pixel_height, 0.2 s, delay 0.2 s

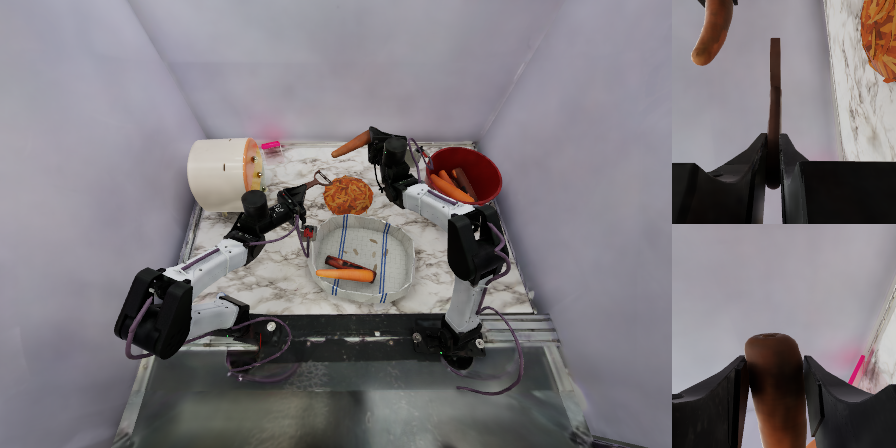R 121 598 658, 0 12 99, -4 99 -12, 41. L -92 643 479, 76 17 63, -11 98 -14, 10. Camera 853, 0 87 49, 100 0 0

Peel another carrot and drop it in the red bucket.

R373138248494499503459 L326176204525500473490
